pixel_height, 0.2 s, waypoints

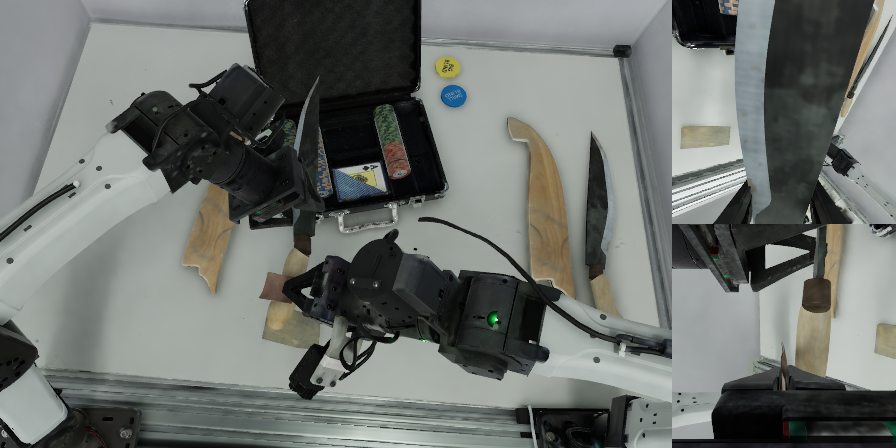R -45 590 162, -77 57 28, 58 81 -6, 4. L -42 630 280, 56 83 -5, 82 -54 19, 42. Camera 851, 0 92 38, 100 0 0

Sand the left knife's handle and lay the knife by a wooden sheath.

R302292253499500495496 L303209222501500499485
